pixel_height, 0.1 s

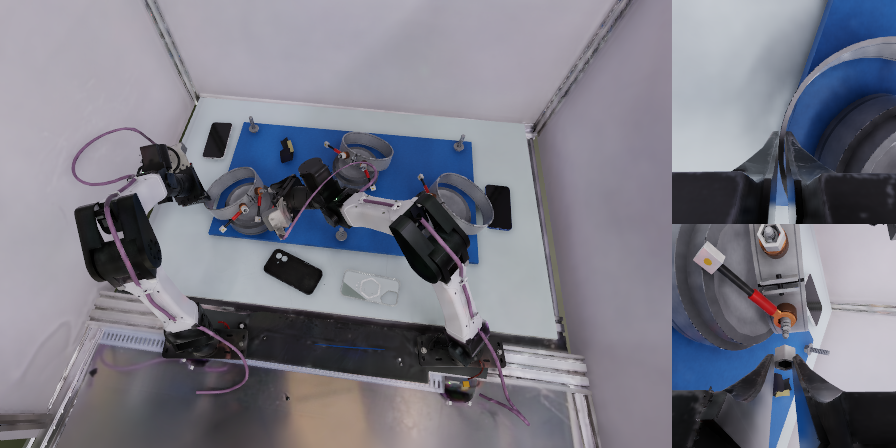R -172 810 529, -89 41 22, -31 -88 36, 16. L -382 881 557, 14 81 57, 93 -30 20, 5. Camera 937, -1 88 47, 100 1 0

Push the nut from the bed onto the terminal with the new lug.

R274191125500500499484 L205197055500500500495
